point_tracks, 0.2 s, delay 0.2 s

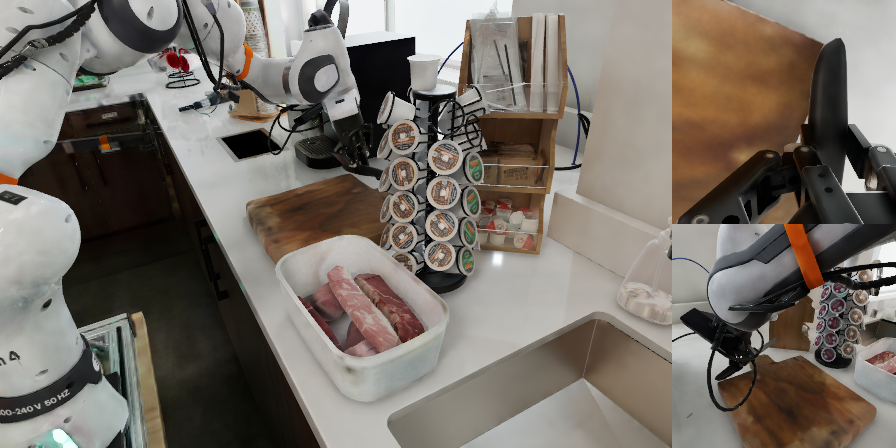R 63 -145 1125, 29 76 58, 64 -60 48, 29. Camera 512, -8 -86 -50
0: (348.3, 123.9, 1.056)
1: (355.1, 171.7, 1.113)
2: (367.0, 161.3, 1.137)

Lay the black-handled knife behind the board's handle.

0: (367.1, 119.1, 1.090)
1: (376.9, 161.6, 1.159)
2: (382.8, 157.6, 1.164)
